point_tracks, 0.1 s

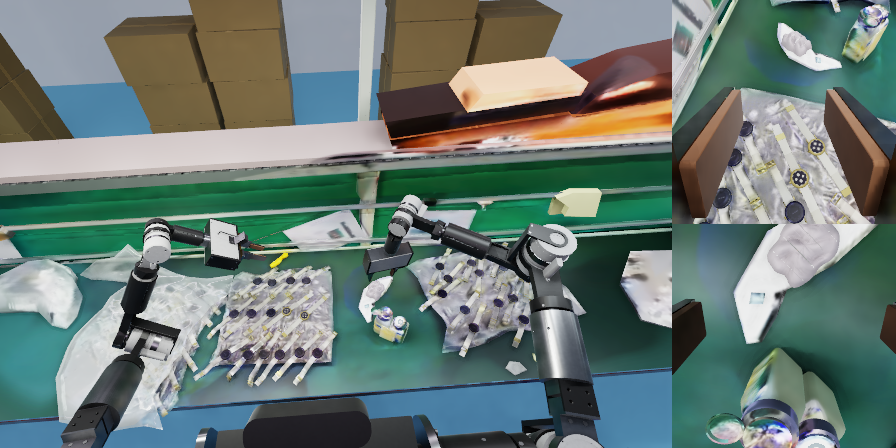R 154 177 1134, -5 57 82, 97 -18 18, 74. L -230 88 1008, 76 26 60, 28 70 -65, 34. Camera 1146, -2 -68 -73
0: (387.1, 258.4, 1.036)
1: (368.0, 278.3, 1.126)
2: (393.7, 272.7, 1.143)
10: (222.9, 244.1, 0.936)
11: (261.9, 259.7, 0.990)
12: (259.7, 246.2, 1.025)

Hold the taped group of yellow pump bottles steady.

0: (403.0, 265.2, 1.039)
1: (381.0, 283.7, 1.127)
2: (404.0, 274.2, 1.156)
